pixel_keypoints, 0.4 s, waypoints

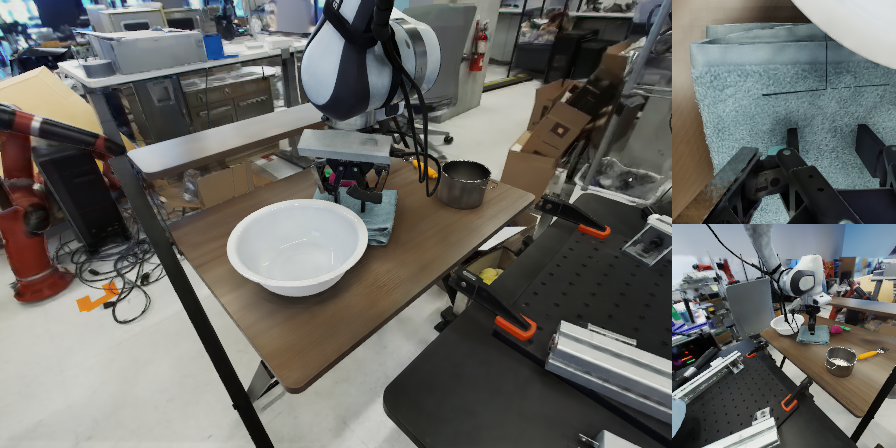R 28 -33 649, 2 80 60, -97 -12 19, 46. Camera 380, -3 -81 -58

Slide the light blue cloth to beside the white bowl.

R469391539489477536460475529
